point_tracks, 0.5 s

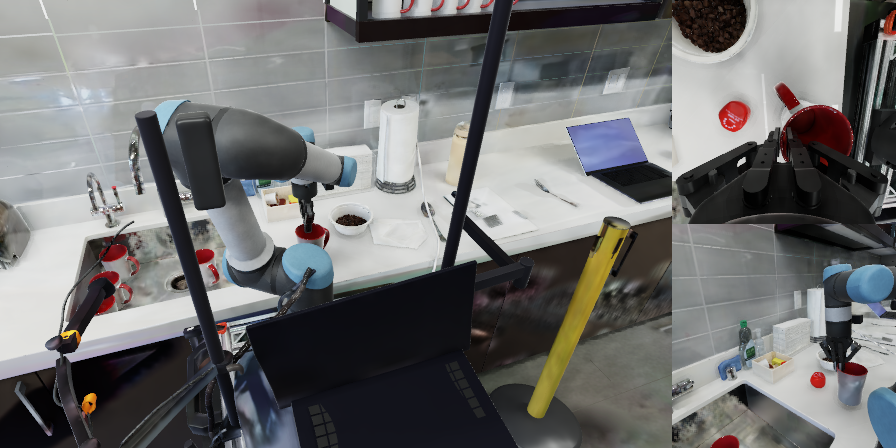R -87 6 1309, 3 86 50, 27 47 -84, 7. Camera 885, 0 -81 -58
0: (304.8, 190.4, 1.249)
1: (306.5, 223.7, 1.320)
2: (308.5, 228.0, 1.297)

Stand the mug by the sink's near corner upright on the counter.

0: (304.8, 194.0, 1.255)
1: (305.7, 225.2, 1.337)
2: (309.3, 233.3, 1.294)
